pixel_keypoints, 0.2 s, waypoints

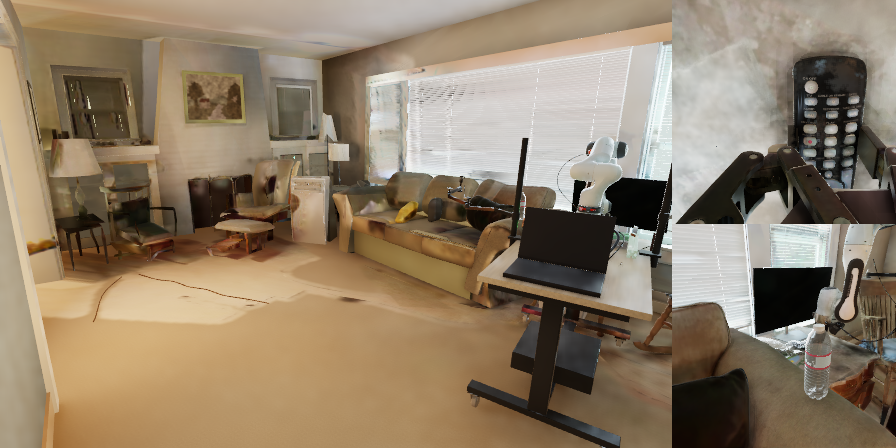R 1822 109 2803, 7 95 31, -78 -14 62, 48. Camera 770, 0 -97 -23

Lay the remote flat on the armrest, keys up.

R757492495758517500753516491
